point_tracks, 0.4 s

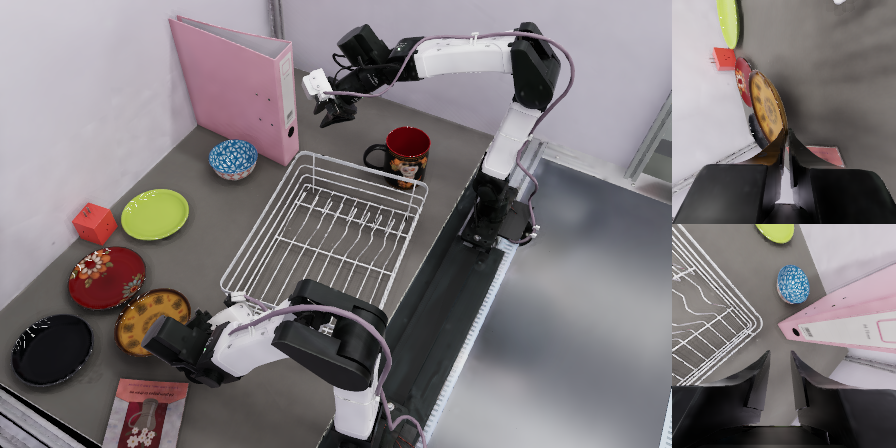R -36 -235 1266, -79 44 43, -40 -90 17, 32. L -295 215 1065, -31 -16 94, 55 77 31, 6. Camera 1031, 0 -63 -78
0: (363.9, 87.7, 1.215)
1: (324.1, 127.3, 1.262)
2: (314.7, 106.8, 1.271)
10: (180.3, 365.2, 0.953)
11: (180.8, 345.2, 1.069)
12: (171.8, 335.2, 1.061)

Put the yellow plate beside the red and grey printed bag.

0: (363.8, 87.6, 1.215)
1: (324.1, 127.3, 1.262)
2: (314.6, 106.8, 1.270)
10: (178.3, 371.3, 0.972)
11: (175.1, 346.9, 1.086)
12: (169.1, 339.0, 1.078)
